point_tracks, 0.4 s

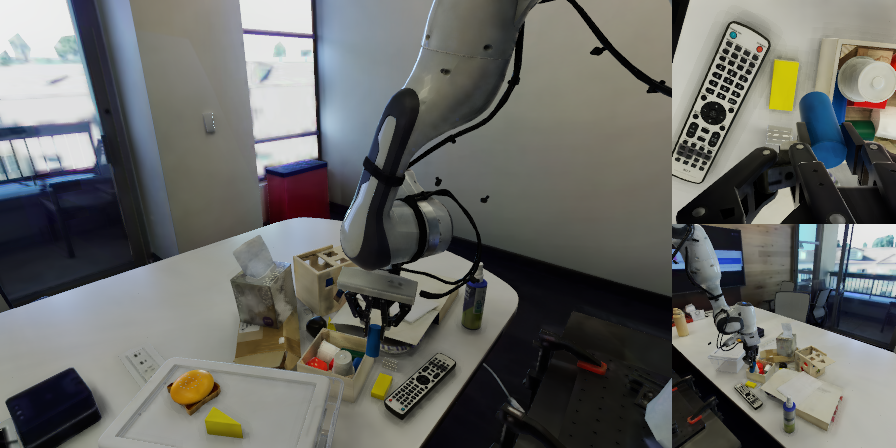R 80 224 766, -4 93 37, -95 -16 28, 28. Camera 629, -3 -93 -37
0: (379.8, 281.5, 0.721)
1: (386.2, 334.8, 0.759)
2: (363.4, 329.2, 0.772)

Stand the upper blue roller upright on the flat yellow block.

0: (379.9, 306.8, 0.686)
1: (385.7, 347.9, 0.752)
2: (375.8, 346.1, 0.758)
